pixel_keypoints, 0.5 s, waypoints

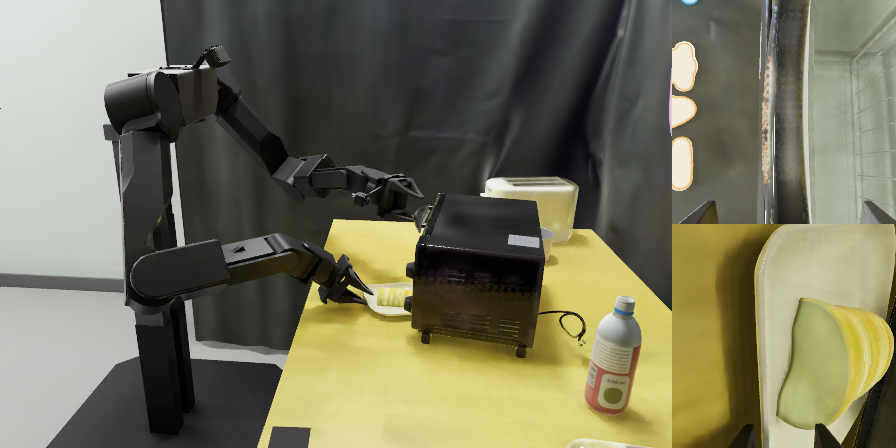R 65 160 1207, 82 50 30, 56 -81 -19, 22. L 182 -36 1237, 62 36 -70, -13 92 37, 53. Camera 589, 0 -94 -34

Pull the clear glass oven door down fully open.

R489575506526625506539600505 L548460491582508490588460489
